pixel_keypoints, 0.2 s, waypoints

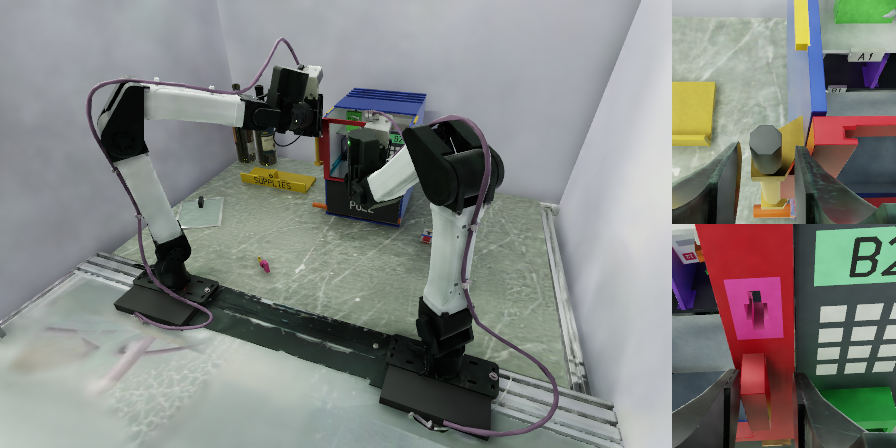R 112 -166 941, 36 -54 76, 93 24 -27, 21. L -53 -258 961, 33 -33 89, 94 19 -28, 24. Camera 627, 0 -82 -58

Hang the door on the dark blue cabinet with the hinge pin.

R529438500535405501547409503 L461361499486356501473353498
